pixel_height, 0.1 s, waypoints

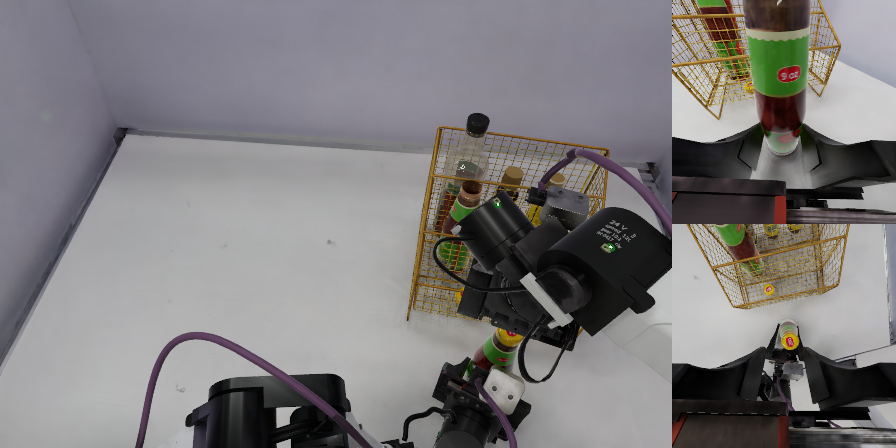R 204 547 318, 22 80 55, 93 1 -38, 59. L 215 727 322, 49 0 87, 87 2 -49, 54. Camera 777, 0 77 64, 100 0 0

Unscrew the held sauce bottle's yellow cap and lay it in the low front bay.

R518326230497504499501 L485374049500499500459
